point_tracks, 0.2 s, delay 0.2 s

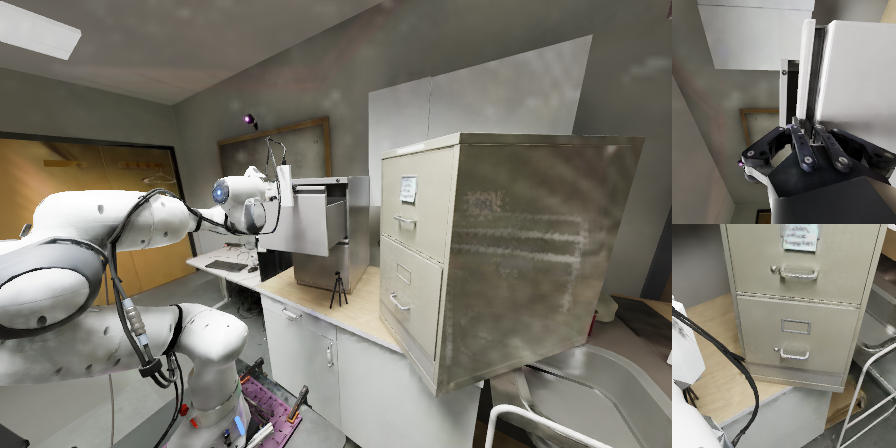R -177 -150 851, 39 -19 90, 2 98 20, 14. Camera 686, -4 -97 -23
0: (275.3, 189.4, 0.743)
1: (293.9, 184.4, 0.848)
2: (294.4, 192.6, 0.855)

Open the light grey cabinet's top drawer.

0: (272.6, 189.1, 0.727)
1: (292.0, 185.8, 0.833)
2: (292.3, 190.7, 0.837)
